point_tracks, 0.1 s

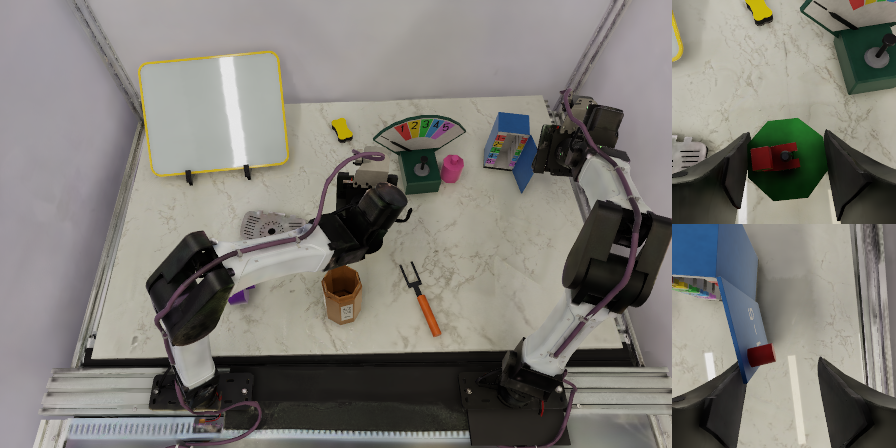R 475 -136 1029, 8 -28 96, 99 8 -6, 55. L 58 -63 946, 5 -63 77, 100 5 -2, 59. Camera 963, -3 -50 -87
0: (571.4, 172.3, 0.915)
1: (532.1, 161.5, 1.031)
2: (566.7, 164.0, 1.027)
10: (364.3, 230.7, 0.853)
11: (383.5, 194.0, 0.946)
12: (344.9, 192.3, 0.947)

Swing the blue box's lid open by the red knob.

0: (572.7, 170.5, 0.913)
1: (534.8, 158.5, 1.029)
2: (569.9, 161.0, 1.023)
10: (364.2, 230.8, 0.853)
11: (373.6, 193.5, 0.946)
12: (354.7, 192.7, 0.947)
